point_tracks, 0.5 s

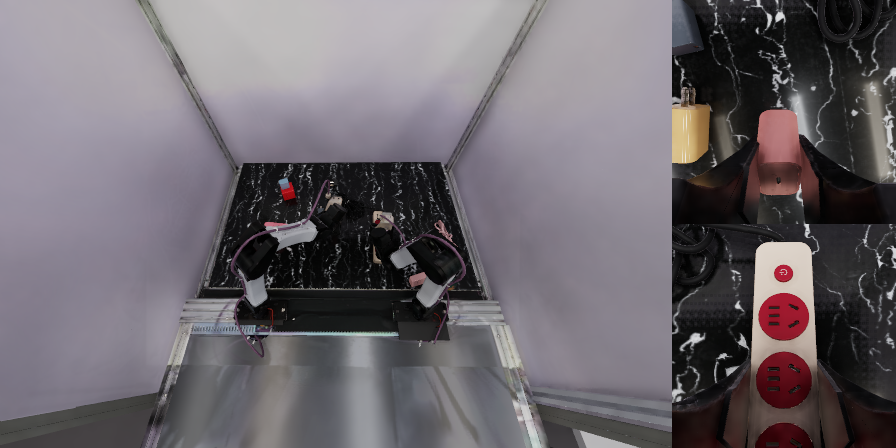R 193 34 1066, 7 -58 81, 100 5 -5, 46. L -9 12 1039, 17 -20 96, 98 14 -15, 27. Camera 964, -2 -50 -86
0: (380.8, 249.0, 0.969)
1: (371.3, 231.0, 1.068)
2: (386.1, 231.8, 1.065)
10: (328.4, 233.4, 0.924)
11: (339.2, 227.5, 1.036)
12: (328.7, 226.0, 1.043)

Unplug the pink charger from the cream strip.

0: (391.2, 238.2, 0.990)
1: (385.5, 221.2, 1.087)
2: (390.3, 221.4, 1.086)
10: (326.5, 236.9, 0.933)
11: (335.7, 223.5, 1.035)
12: (331.3, 222.6, 1.038)
